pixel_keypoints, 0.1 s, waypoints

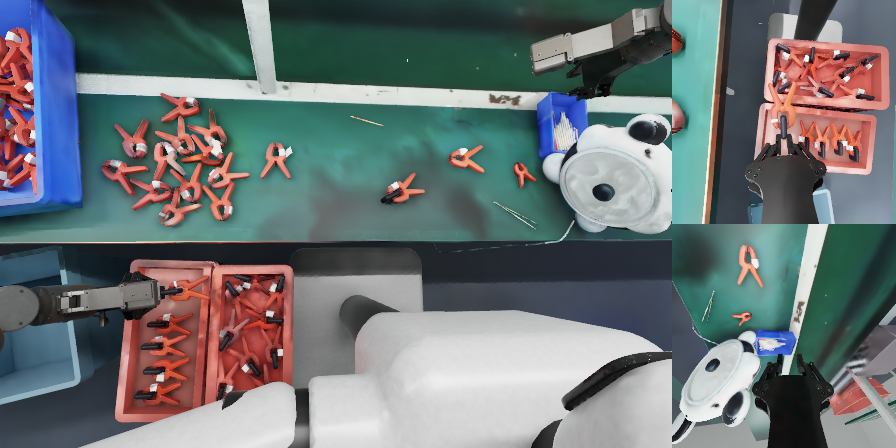R 425 -251 606, 9 -4 100, -13 -99 -3, 26. L -363 142 701, 36 10 93, 9 99 -14, 10. Camera 718, 10 -13 -99

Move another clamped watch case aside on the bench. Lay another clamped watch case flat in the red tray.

R788243500739311500736269500 L258619527316617524316602522
